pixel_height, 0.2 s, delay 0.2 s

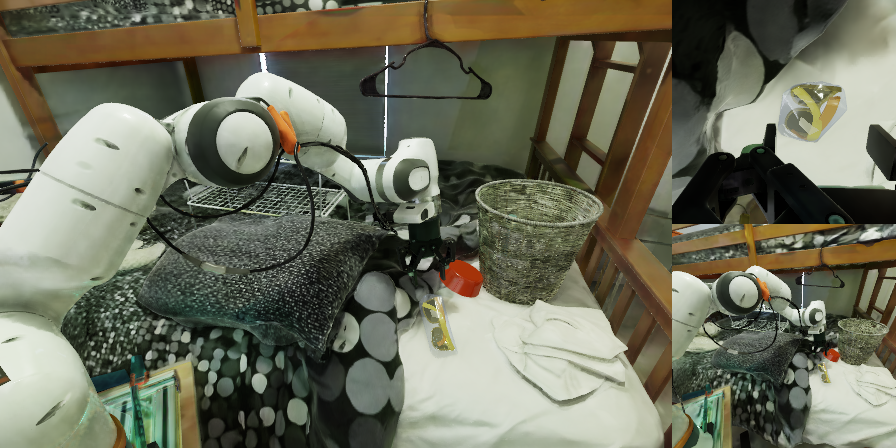R 201 535 655, 10 96 -25, 99 -6 14, 69. Camera 669, -3 48 87, 100 6 0

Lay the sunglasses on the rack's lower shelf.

R433301084500510500506
